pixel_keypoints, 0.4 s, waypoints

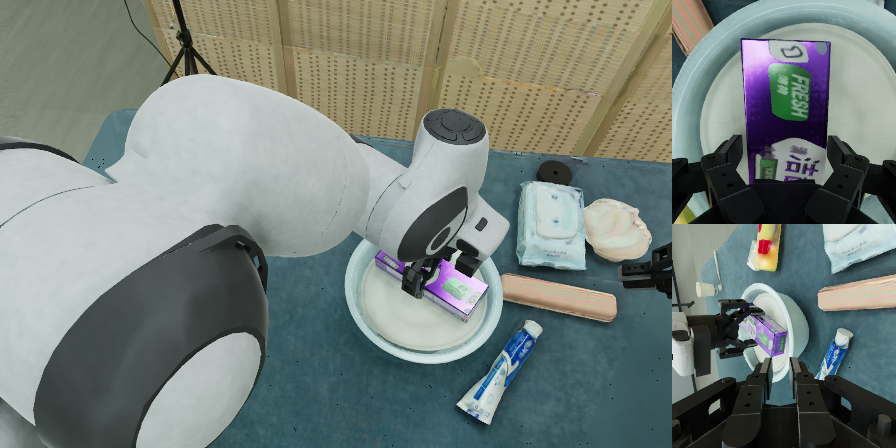R 397 70 678, -73 15 67, 61 58 53, 17. L 154 81 834, 7 58 81, -62 66 -42, 75. Camera 847, 0 -54 -84

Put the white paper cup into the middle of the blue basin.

R888567500794566498803591502 L575464438561574441592495449
